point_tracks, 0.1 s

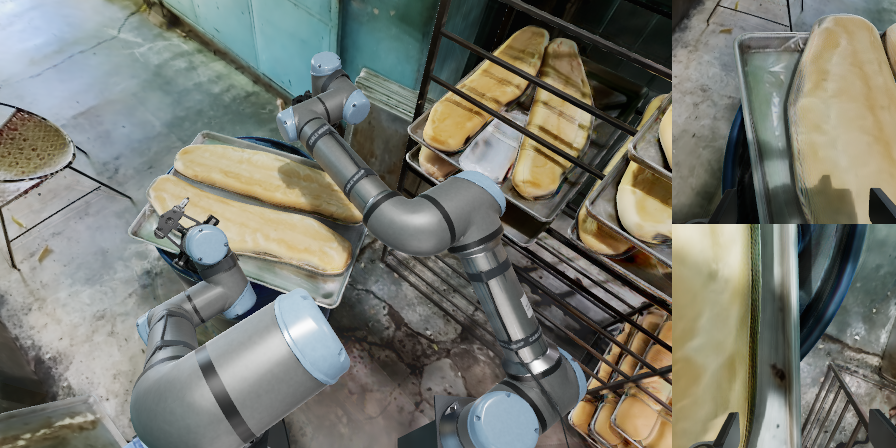R -31 -226 1265, -2 55 84, 35 -78 52, 87. L -370 43 1061, -41 1 91, 54 -81 25, 87. Camera 1063, 1 -52 -85
0: (325.8, 121.8, 1.164)
1: (319.4, 163.2, 1.237)
2: (332.1, 139.4, 1.292)
10: (198.3, 241.9, 0.951)
11: (206.5, 223.9, 1.074)
12: (180.7, 257.6, 1.048)

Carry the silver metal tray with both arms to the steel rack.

0: (325.8, 121.7, 1.164)
1: (319.4, 163.2, 1.237)
2: (332.0, 139.5, 1.292)
10: (205.8, 259.0, 0.962)
11: (205.8, 236.8, 1.079)
12: (187.4, 274.5, 1.057)
